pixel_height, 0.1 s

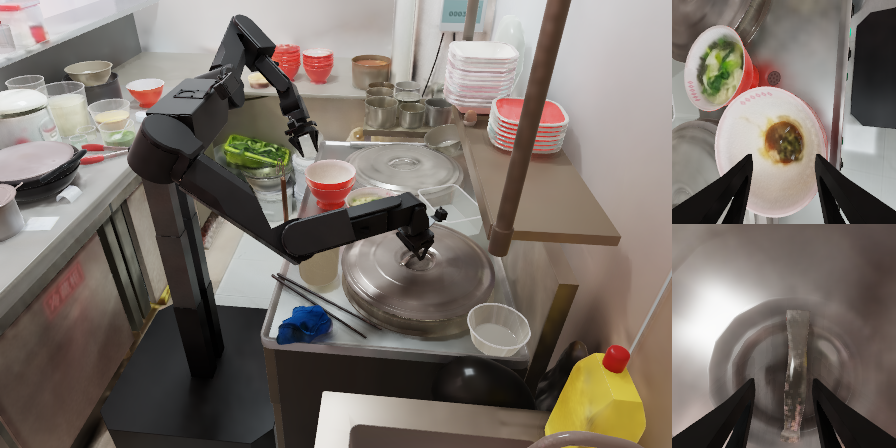R 226 813 1048, 20 97 14, 46 3 -89, 44. L -90 699 1457, 35 80 -49, -92 40 1, 49. Camera 903, 0 56 83, 100 0 0

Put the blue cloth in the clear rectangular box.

R417252092499500501501 L309152204500500500502
